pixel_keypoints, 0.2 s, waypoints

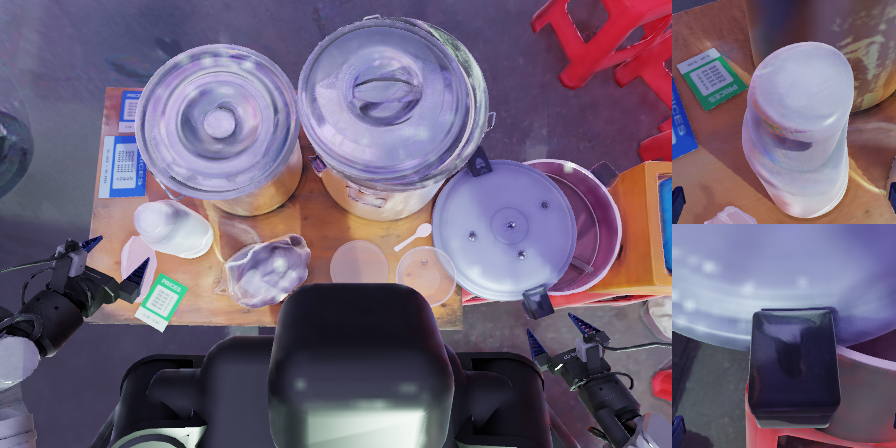R 495 231 1077, -28 -67 69, 94 -33 6, 103. L -416 51 910, 33 -62 71, 91 40 -7, 103. Camera 1151, 0 -18 -98

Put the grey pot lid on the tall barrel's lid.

R732686539678635536724608536
